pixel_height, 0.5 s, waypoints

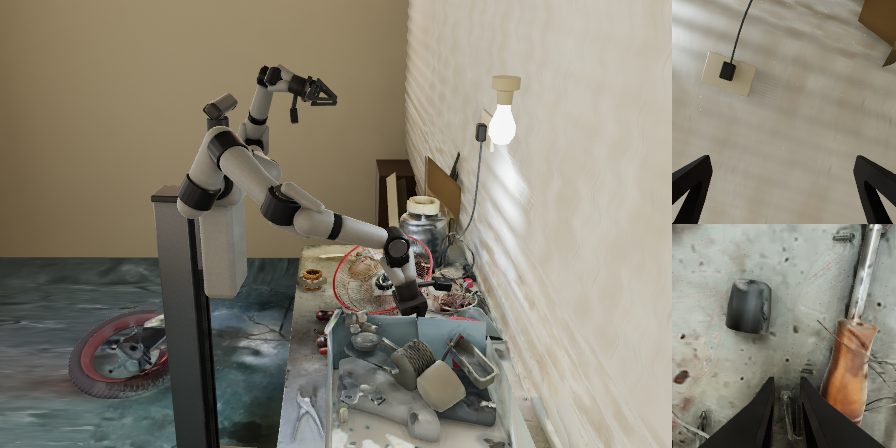R 204 824 1511, 27 96 6, 18 1 -98, 16. L -8 339 2008, 93 36 -11, 0 31 95, 89. Camera 837, 0 34 94, 100 0 0

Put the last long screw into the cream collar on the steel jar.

R416326011500499501484
